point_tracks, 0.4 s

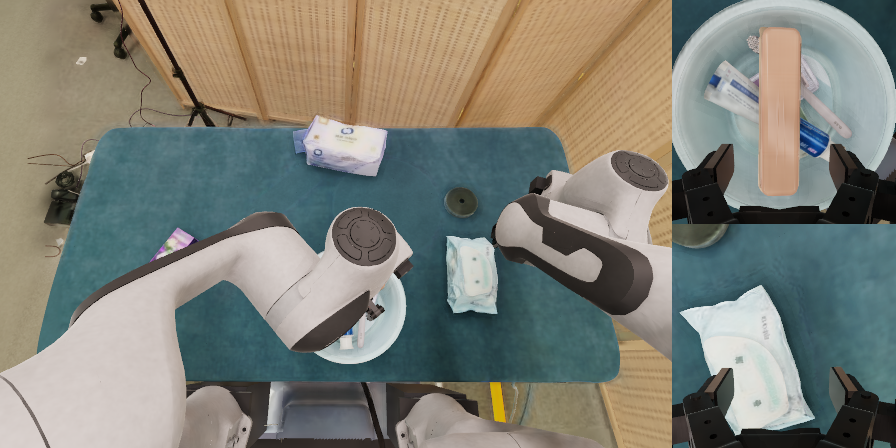R 387 51 739, 0 37 93, 94 32 -13, 65. L 30 132 661, 0 37 93, 61 74 -29, 64. Camera 858, 0 -37 -93
0: (545.9, 227.6, 0.627)
1: (494.7, 241.1, 0.744)
2: (533.9, 253.9, 0.733)
10: (354.6, 278.5, 0.549)
11: (365.2, 309.7, 0.648)
12: (338.2, 275.1, 0.673)

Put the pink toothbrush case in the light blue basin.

done
